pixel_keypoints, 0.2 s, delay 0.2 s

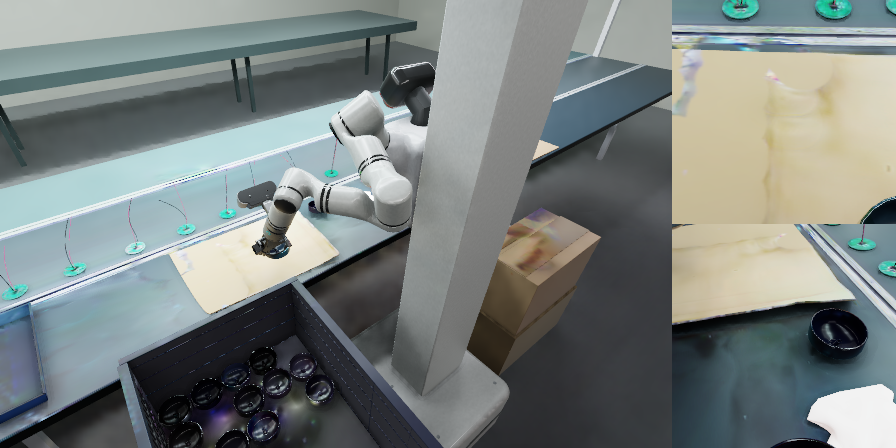R 151 -147 1361, -66 72 23, -35 -56 75, 3. L -195 76 1031, -32 43 84, 79 -37 49, 4. Camera 790, 0 -80 -60

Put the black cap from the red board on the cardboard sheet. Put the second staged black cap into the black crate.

R551406489529444492527442486 L439529457428556453424562454
